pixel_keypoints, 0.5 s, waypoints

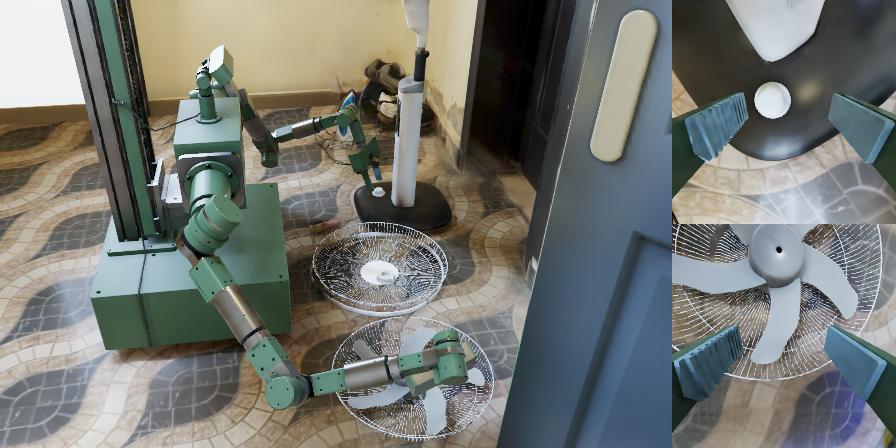R 239 384 1501, 6 55 84, 90 -38 19, 74. L 143 -159 2373, 32 86 40, -45 51 -73, 74. Camera 1311, 0 -83 -56

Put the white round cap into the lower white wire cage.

R604713500583753500615729499 L532406515537456517545440514
